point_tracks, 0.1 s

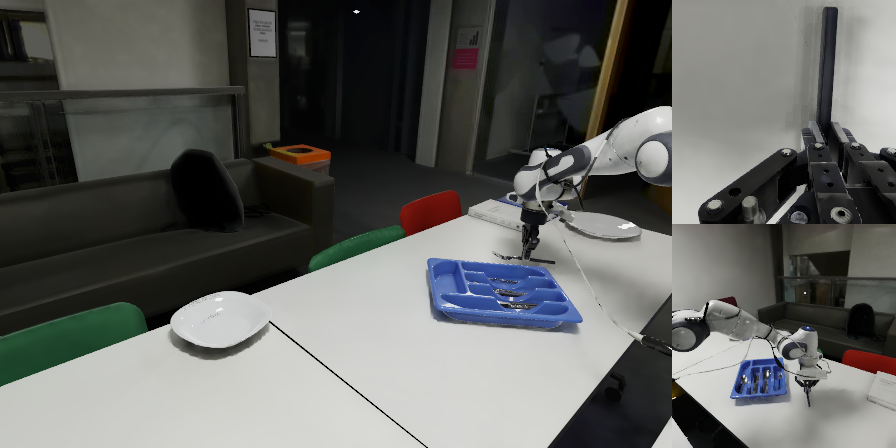R 610 101 1387, -3 93 36, -18 35 -92, 11. Camera 615, 3 -93 -37
0: (533.2, 220.6, 1.343)
1: (524.8, 253.5, 1.401)
2: (527.0, 257.5, 1.372)

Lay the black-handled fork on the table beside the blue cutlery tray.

0: (531.4, 219.9, 1.349)
1: (523.3, 253.3, 1.402)
2: (524.9, 255.9, 1.383)
